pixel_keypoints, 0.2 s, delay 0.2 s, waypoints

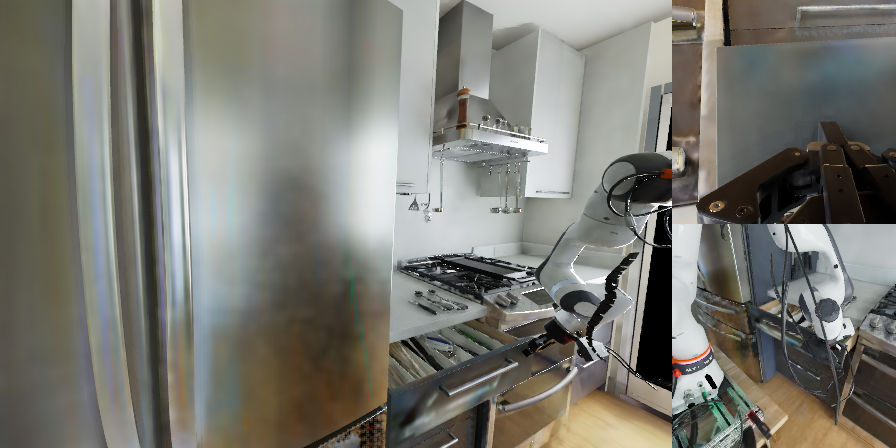R 684 460 876, -41 77 49, -86 -15 -48, 0. Camera 450, 2 -100 -9

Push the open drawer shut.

R697654561671676566669677566
